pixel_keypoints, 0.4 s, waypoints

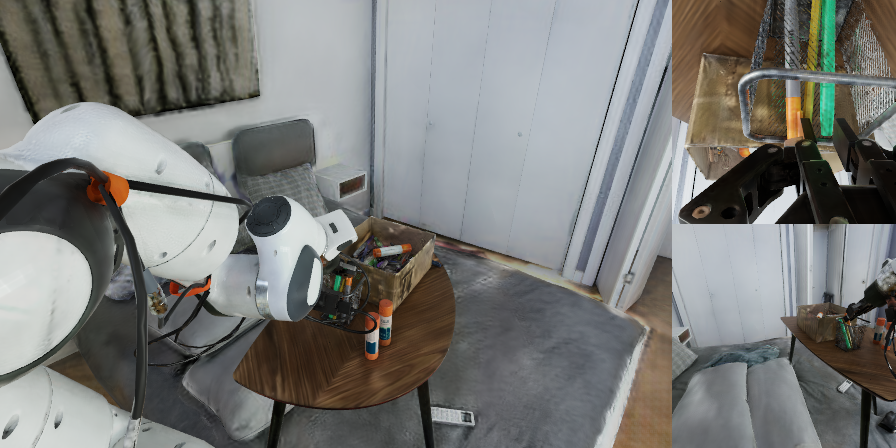R 4 106 830, 29 35 89, -92 -17 36, 21. Camera 603, -2 -88 -47

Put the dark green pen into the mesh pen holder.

R490550504517575501498568505
